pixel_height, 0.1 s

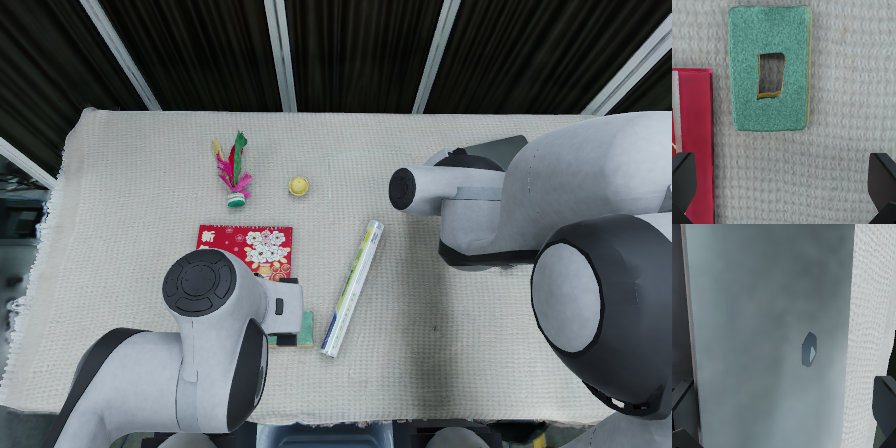R 359 785 375, 75 62 25, 58 -79 20, 85. L -124 698 88, 0 100 0, 1 0 -100, 85. Camera 849, 1 93 37, 100 -1 0

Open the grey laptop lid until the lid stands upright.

R506187103500499501501 L259326151500500500501
